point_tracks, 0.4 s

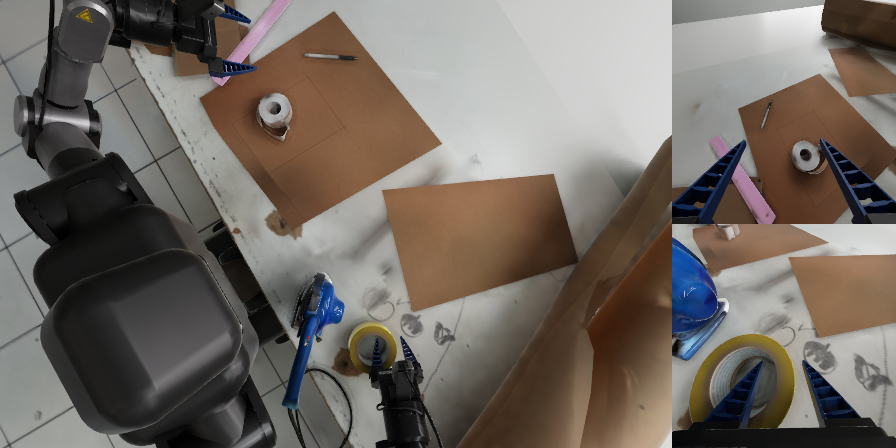R 135 299 875, -7 -68 73, 100 -9 2, 57. L -187 -380 736, 81 -7 58, 14 99 -7, 101. Camera 933, 0 -7 -100
0: (399.8, 392.2, 0.787)
1: (374.7, 344.4, 0.874)
2: (405.0, 341.4, 0.875)
10: (187.4, 30.0, 0.667)
11: (251.0, 71.6, 0.732)
12: (243.9, 17.3, 0.741)

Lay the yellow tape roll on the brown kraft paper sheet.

0: (400.0, 391.0, 0.789)
1: (386.1, 342.4, 0.876)
2: (394.0, 341.6, 0.877)
